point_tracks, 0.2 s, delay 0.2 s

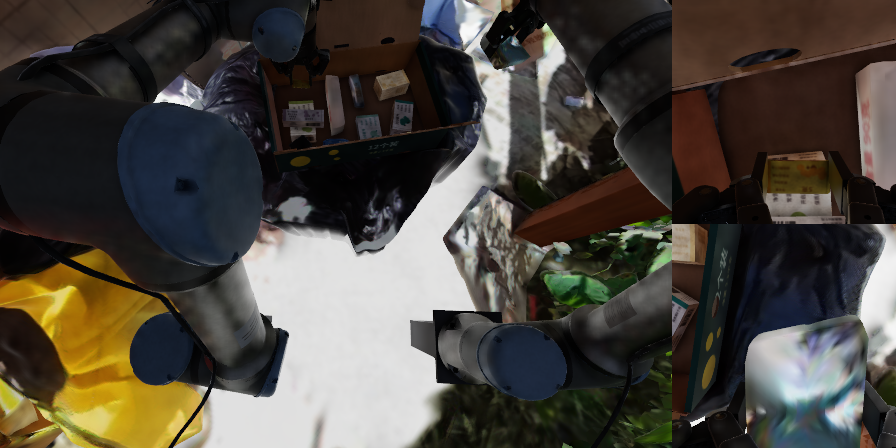R 377 -399 691, -8 27 96, 90 -40 18, 72. L -89 -366 772, -7 22 97, 100 1 7, 43. Camera 1202, -2 -27 -96
0: (540.1, -3.8, 0.576)
1: (485.6, 54.5, 0.682)
2: (518.2, 42.6, 0.699)
10: (298.7, 41.8, 0.656)
11: (313.5, 80.3, 0.775)
12: (288.6, 79.3, 0.770)

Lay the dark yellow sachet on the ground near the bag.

0: (540.2, -3.9, 0.575)
1: (492.9, 51.7, 0.686)
2: (511.3, 45.0, 0.695)
10: (305.4, 36.1, 0.616)
11: (311.7, 77.7, 0.733)
12: (302.0, 77.2, 0.732)
